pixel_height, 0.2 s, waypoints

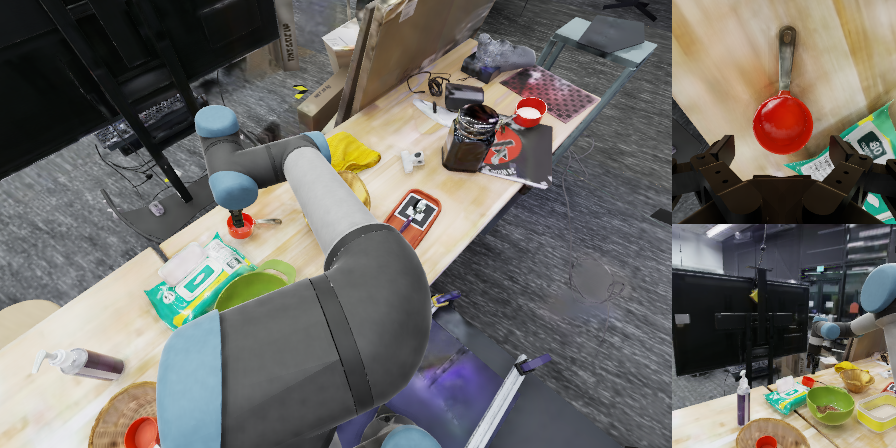R -262 679 449, -14 99 -4, 29 1 -96, 85. Camera 771, 0 86 52, 100 0 0

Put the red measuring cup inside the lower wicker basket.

R240226025499504500501
